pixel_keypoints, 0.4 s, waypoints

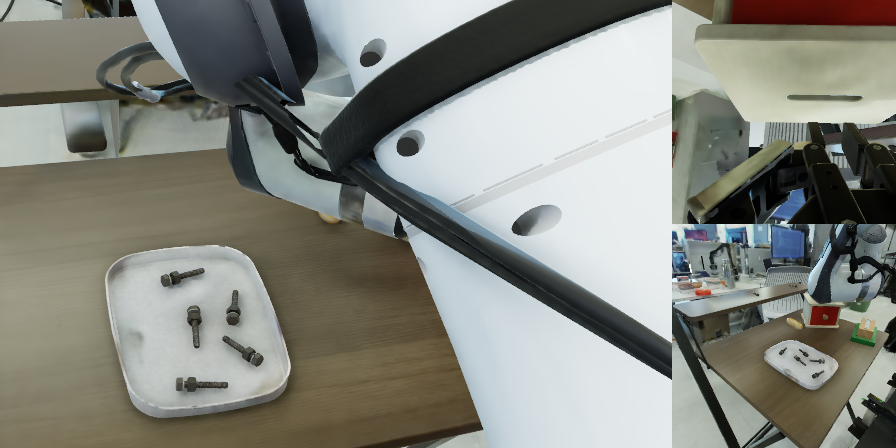R 137 -119 1040, 27 3 96, -89 -37 26, 22. Camera 690, 15 -76 -63

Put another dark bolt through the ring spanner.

R565246429577353434540339429
